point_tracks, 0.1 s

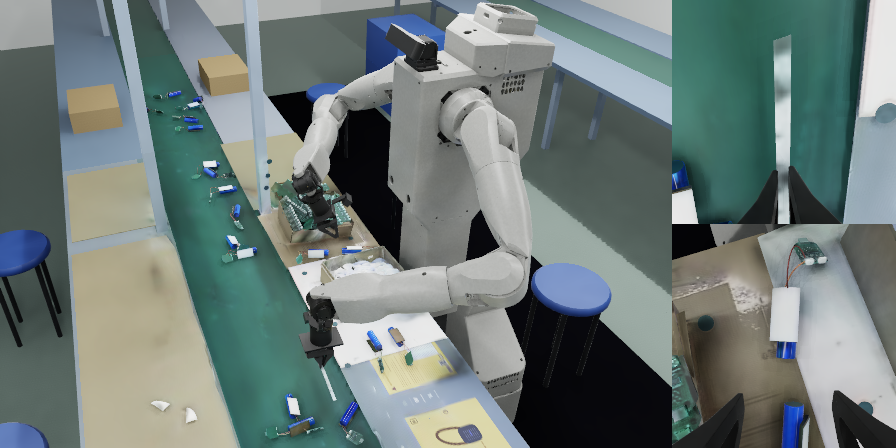R -5 22 2113, 45 73 52, 6 56 -83, 54. L -39 368 1678, 0 82 57, 96 -17 25, 6. Camera 1310, 0 -83 -56
0: (317.7, 203.8, 2.051)
1: (334.0, 224.3, 2.144)
2: (335.2, 237.0, 2.082)
10: (320.9, 330.1, 1.610)
11: (326.1, 362.1, 1.681)
12: (316.6, 364.3, 1.675)

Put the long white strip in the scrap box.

10: (321.6, 324.9, 1.609)
11: (325.7, 357.4, 1.680)
12: (318.4, 359.0, 1.675)
